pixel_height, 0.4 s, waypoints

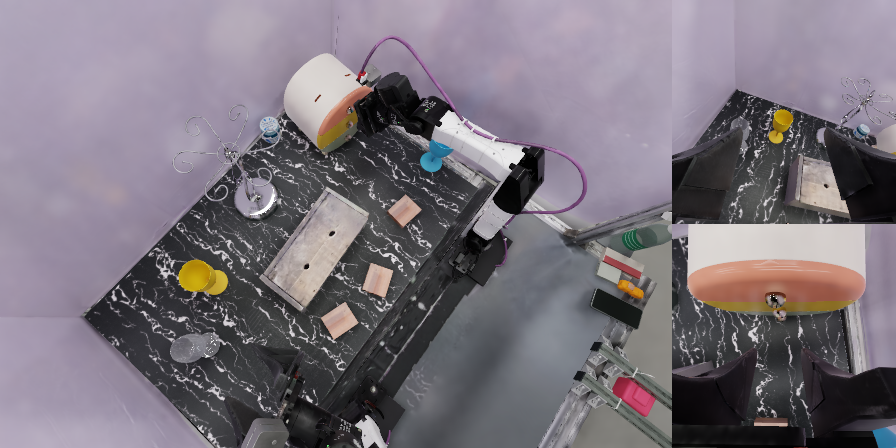R 96 834 553, -52 65 55, 74 2 67, 50. L -138 576 -82, -90 -2 43, 42 -26 87, 91. Camera 1056, 1 96 28, 100 -1 0

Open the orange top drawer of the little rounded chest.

R365118229503500499499 L243377480
